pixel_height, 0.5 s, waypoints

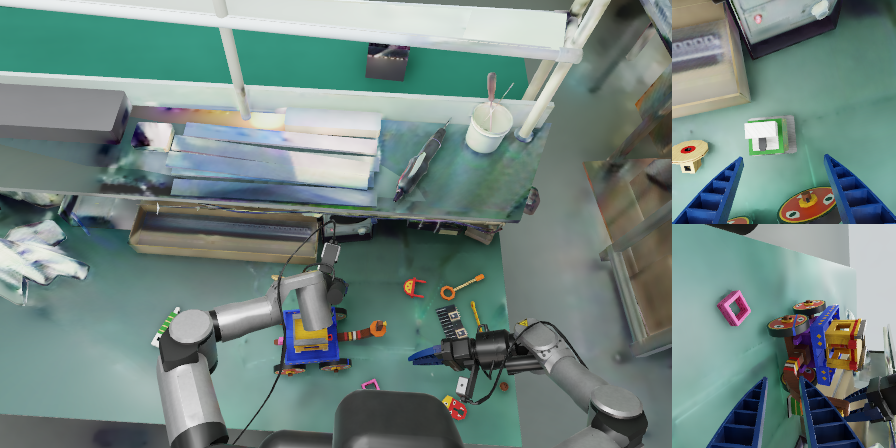R 229 1206 226, -87 50 -5, -50 -85 14, 27. L 1 1214 441, 12 87 49, 97 0 -23, 68. Camera 1356, 2 89 45, 100 -2 0

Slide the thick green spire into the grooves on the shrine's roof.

R415359150500500500501 L320280106499494500499
